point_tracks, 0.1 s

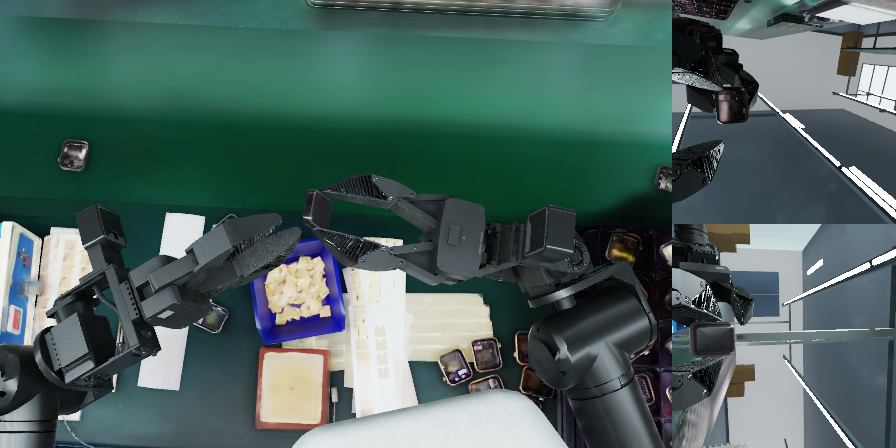R -10 -12 796, -95 -22 -22, 16 -95 25, 37. L -53 4 793, 86 -49 -17, -31 -24 -92, 50. Camera 1089, 0 -25 -97
0: (435.4, 238.3, 0.822)
1: (321.7, 239.3, 0.789)
2: (331.1, 186.3, 0.803)
10: (186.1, 284.8, 0.813)
11: (270.3, 219.7, 0.760)
12: (296.5, 236.0, 0.825)

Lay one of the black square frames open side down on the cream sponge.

0: (439.0, 261.4, 0.830)
1: (325.6, 263.4, 0.806)
2: (331.9, 219.9, 0.817)
10: (158.0, 293.5, 0.806)
11: (257.3, 250.4, 0.760)
12: (272.9, 254.2, 0.829)
